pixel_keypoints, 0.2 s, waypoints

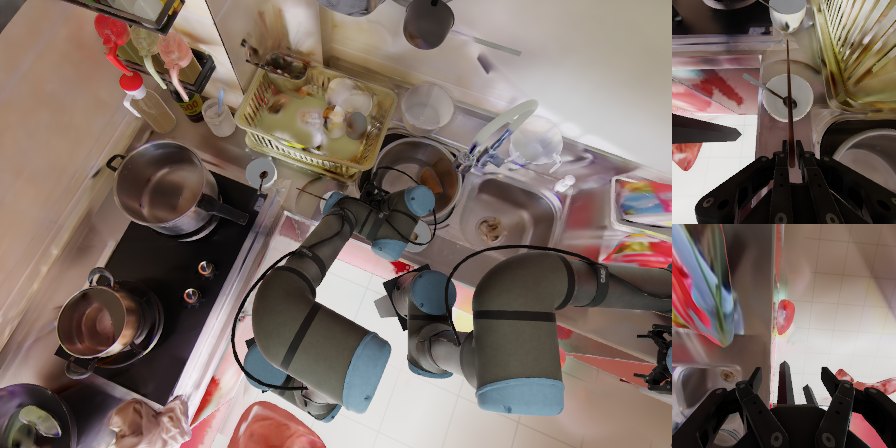R 738 323 894, -4 27 96, -31 91 -27, 88. L 85 -33 1165, -40 6 92, 40 -89 23, 15. Camera 1171, 0 -26 -97

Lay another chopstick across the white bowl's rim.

R846703501802664500797731501 L546477491530474493524493491
